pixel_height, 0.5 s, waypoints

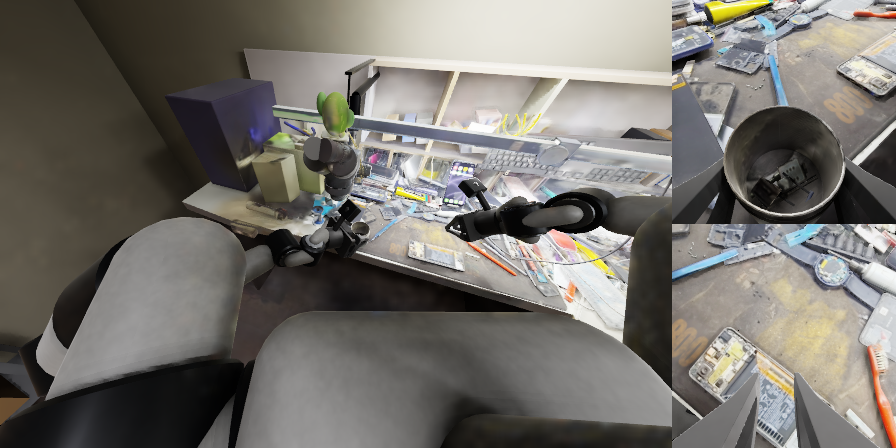R 330 380 353, -19 79 58, 95 -1 33, 22. L 76 426 365, 77 41 49, 53 1 -85, 56. Base. Camera 490, 1 72 69, 100 -2 0

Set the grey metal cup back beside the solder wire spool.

R453227110500500500499 L298226056498455499496 B500500500
